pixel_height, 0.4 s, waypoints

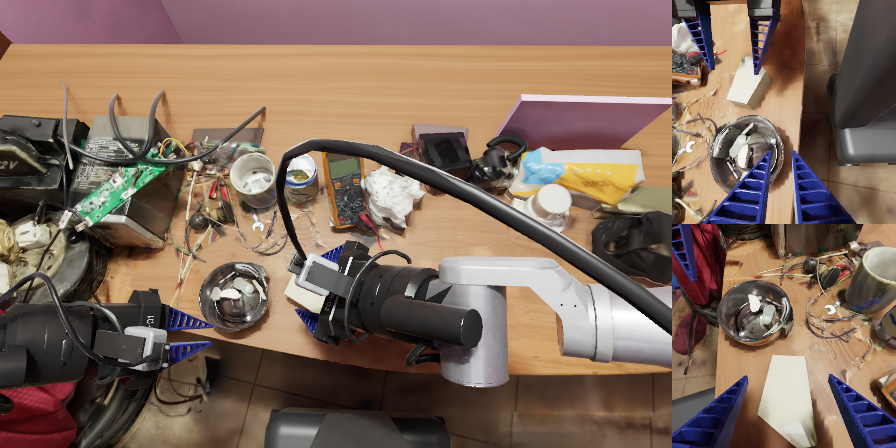R -62 625 111, -71 66 24, 32 0 95, 81. L -207 599 35, 72 69 8, -7 18 -98, 22. Camera 703, -3 95 32, 100 3 0

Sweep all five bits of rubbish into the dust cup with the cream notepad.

R311290036501499503501 L206335104500500500499
